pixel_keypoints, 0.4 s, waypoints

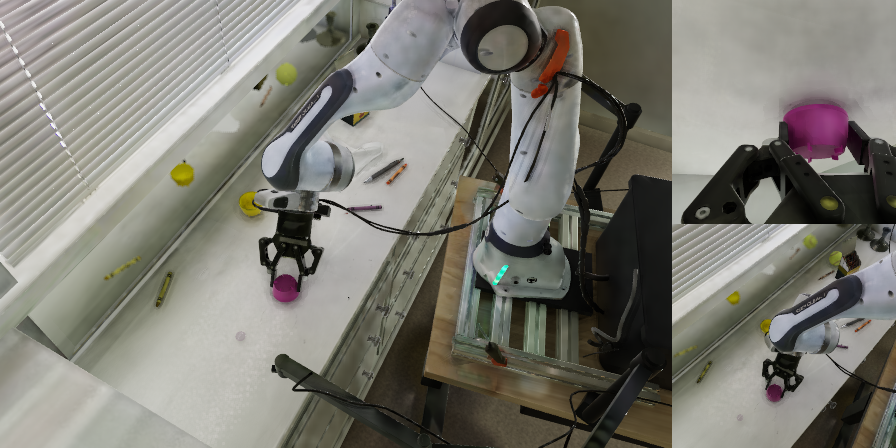R -107 131 1147, -15 97 17, 98 17 -12, 55. Camera 1004, 1 -62 -78

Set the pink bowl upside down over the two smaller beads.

R457512501441590501457594505
